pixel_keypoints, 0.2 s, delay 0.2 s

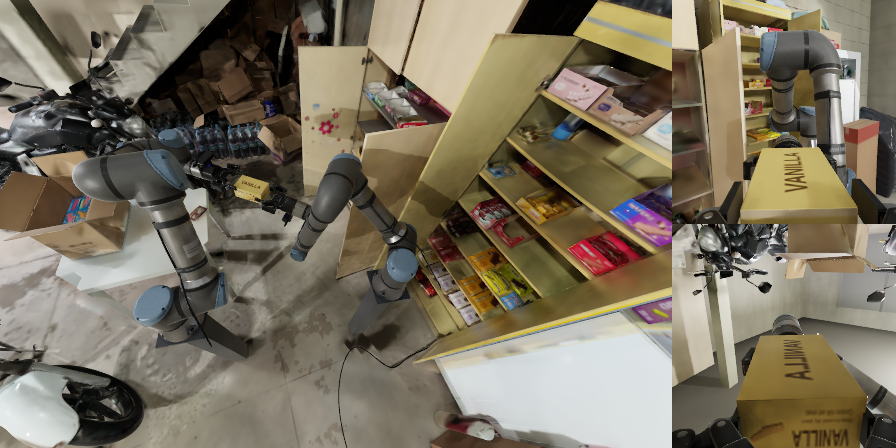R -340 -141 1011, -92 -39 -9, -27 77 -58, 79. L -411 -184 988, 95 30 -6, -28 77 -58, 88. Camera 1188, 10 -59 -80

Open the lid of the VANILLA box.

R449469500429444495420463505 L382425500401447508411429492
